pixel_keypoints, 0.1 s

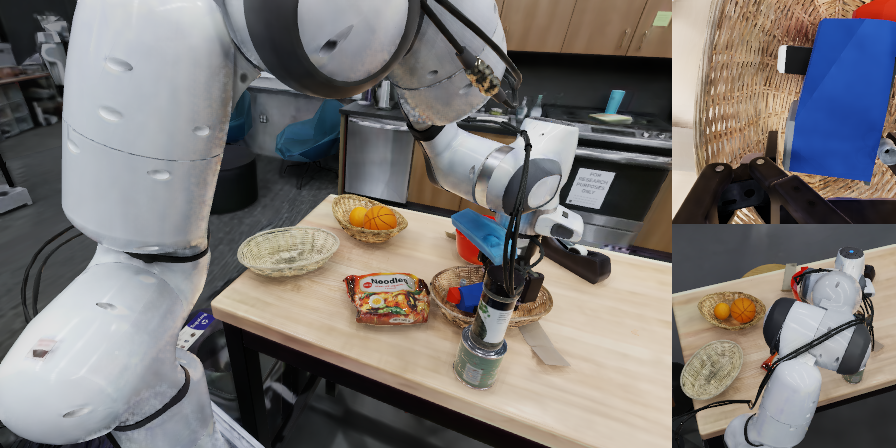R 321 142 689, -1 87 49, -22 -48 85, 76. Camera 497, 2 -87 -49

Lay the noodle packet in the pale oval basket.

R677495464679600462647560461
